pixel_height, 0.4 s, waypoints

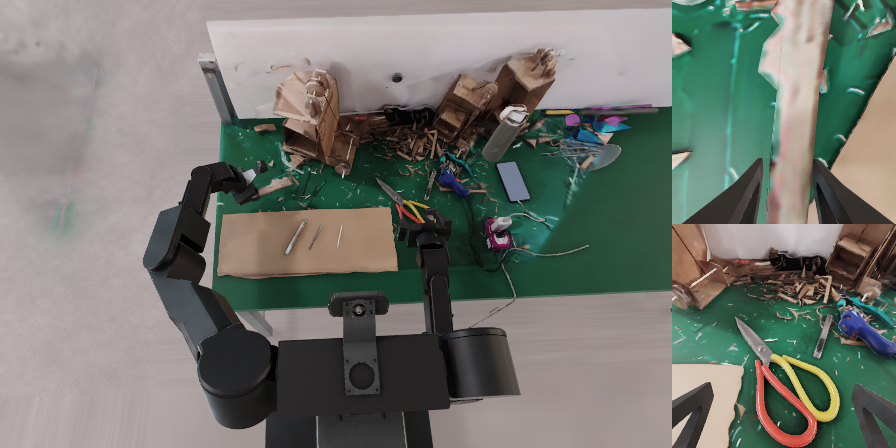R 249 1013 489, -4 38 92, 100 -2 6, 100. L -256 1076 602, 33 92 19, 50 0 -86, 36. Camera 1130, 0 91 42, 100 0 0

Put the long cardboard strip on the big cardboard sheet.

R420217117500500500499 L256193058501500498465
